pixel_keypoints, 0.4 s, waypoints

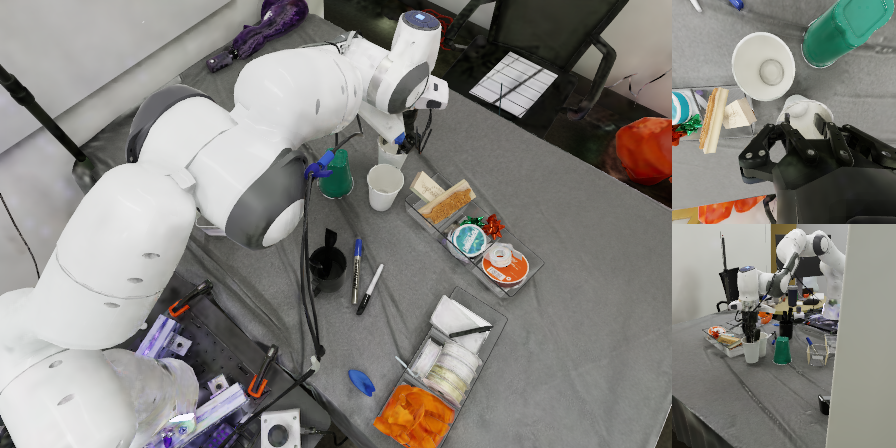R 144 -194 977, -1 47 88, -59 -72 38, 46. Camera 894, 0 -45 -89

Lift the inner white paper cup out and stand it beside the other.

R565331500567397500550369502
